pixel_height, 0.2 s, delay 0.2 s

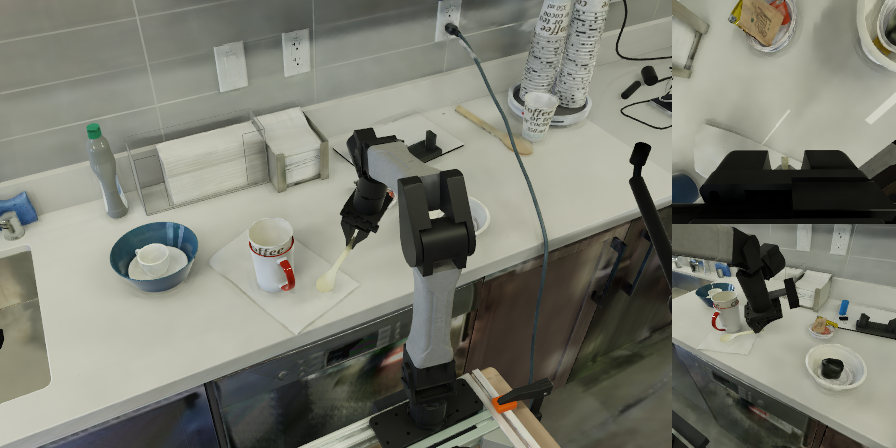R 26 847 924, -12 95 29, 87 24 -43, 8. Camera 921, 0 65 76, 100 1 0

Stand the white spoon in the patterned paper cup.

R348235114535475498492
